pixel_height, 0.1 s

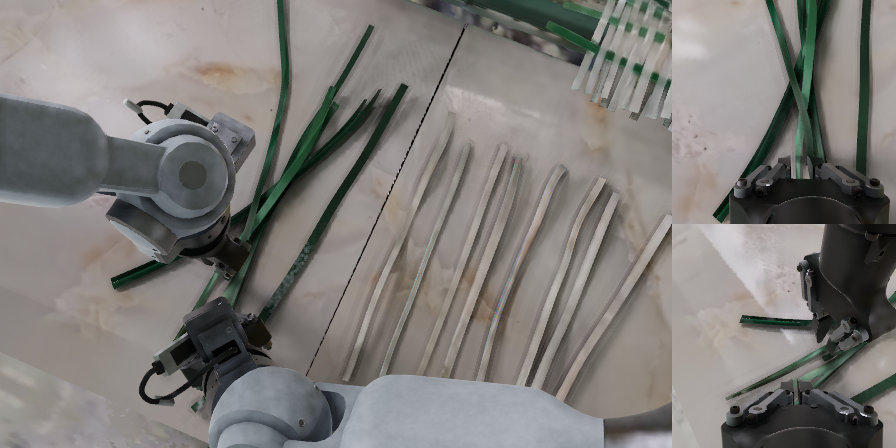R -139 929 169, -29 84 46, 85 0 53, 5. L -133 939 233, 0 100 0, 87 0 -49, 19. Camera 956, 0 96 29, 100 0 0

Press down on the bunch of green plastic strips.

R210320027500500500499 L218265013500500500499
